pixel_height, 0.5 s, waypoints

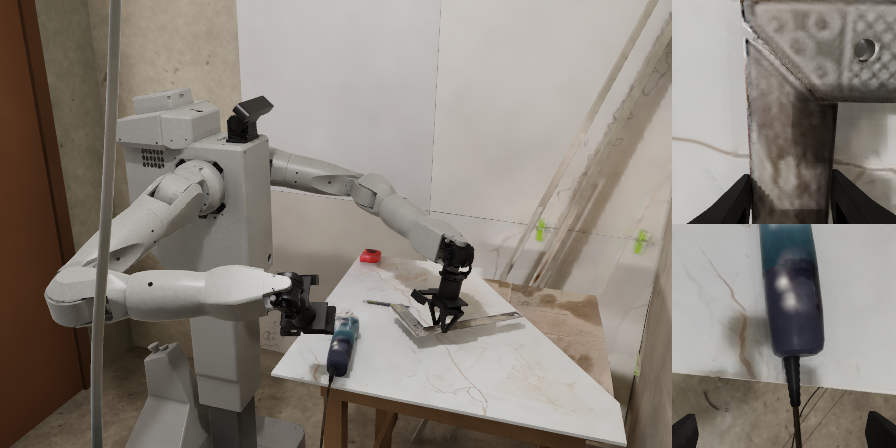R -49 717 1235, 25 77 58, 96 -14 -23, 80. L 288 827 1453, -17 98 -5, -36 -1 93, 38. Base. Camera 893, 0 34 94, 100 0 0

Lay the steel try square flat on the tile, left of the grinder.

R315331176500500500502 L394301061499542500462 B500500500
